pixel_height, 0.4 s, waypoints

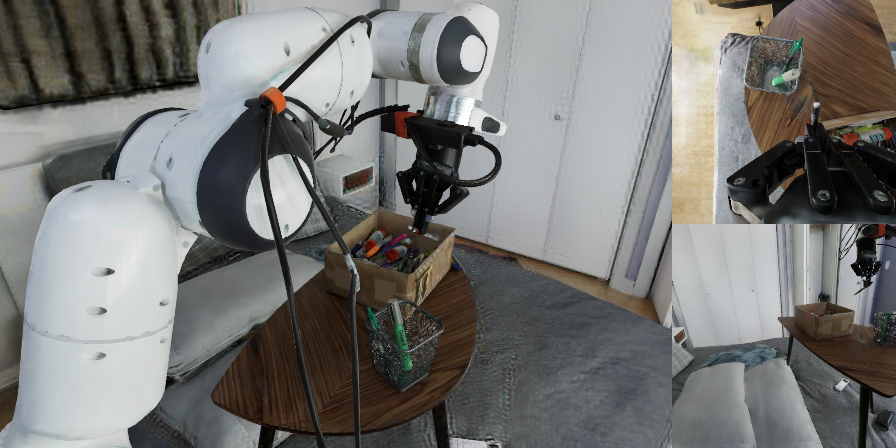R 134 355 677, -23 95 -22, -73 -2 68, 8. Camera 581, -1 46 89, 100 3 0

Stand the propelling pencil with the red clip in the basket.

R411243232481542538493
